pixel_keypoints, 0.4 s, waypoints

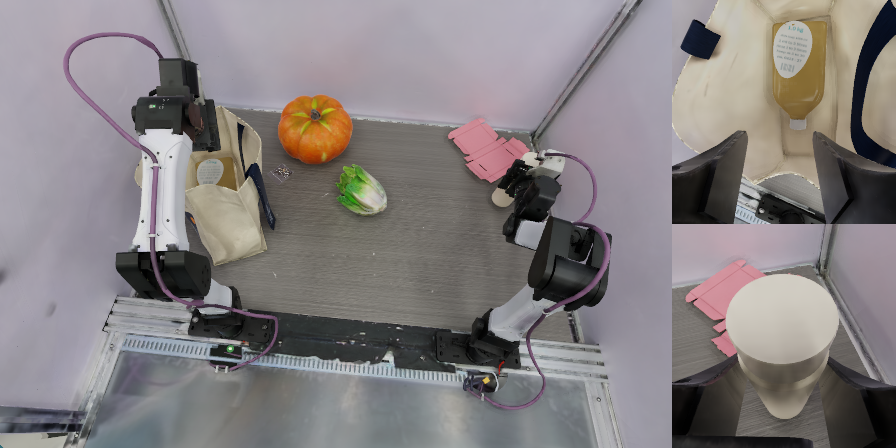R 510 -136 990, 33 -75 58, 94 32 -13, 59. L -313 -172 796, -30 -15 94, 95 -14 28, 58. Camera 929, 2 -49 -87

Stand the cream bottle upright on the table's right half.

R680479509675431509689436513 L355380502378383503337388499
